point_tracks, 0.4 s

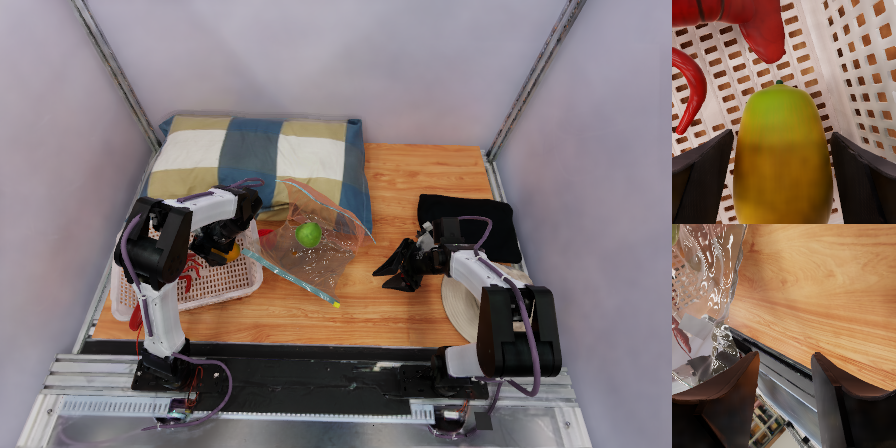R 119 134 912, -69 15 71, 57 71 41, 41. L -338 76 1000, -69 35 63, 8 -83 55, 72. Camera 919, 2 -54 -84
0: (423.8, 274.7, 0.826)
1: (376.5, 269.1, 0.899)
2: (389.1, 284.7, 0.924)
10: (236.5, 237.0, 0.925)
11: (218.4, 237.2, 1.026)
12: (209.6, 266.0, 0.975)

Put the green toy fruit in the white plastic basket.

0: (407.8, 287.6, 0.821)
1: (359.4, 275.1, 0.880)
2: (366.6, 292.0, 0.905)
10: (236.4, 237.0, 0.924)
11: (218.4, 237.0, 1.026)
12: (209.5, 266.2, 0.975)
